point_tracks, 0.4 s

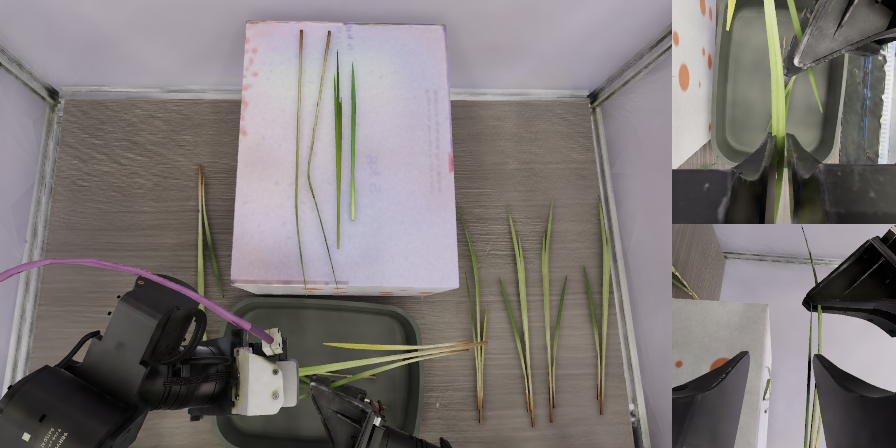R -25 217 568, -93 -35 7, -2 -15 -99, 52. L -91 184 533, 70 22 69, 4 94 -34, 5. Camera 851, 2 -21 -98
0: (404.5, 427.2, 0.559)
1: (318.5, 385.9, 0.604)
2: (315.0, 398.5, 0.533)
10: (165.8, 378.0, 0.451)
11: (260.7, 386.8, 0.528)
12: (261.0, 364.6, 0.537)

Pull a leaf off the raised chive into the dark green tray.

0: (404.0, 428.3, 0.548)
1: (315.5, 386.1, 0.588)
2: (313.1, 400.2, 0.517)
10: (164.9, 379.1, 0.451)
11: (259.6, 385.9, 0.530)
12: (259.7, 366.0, 0.538)
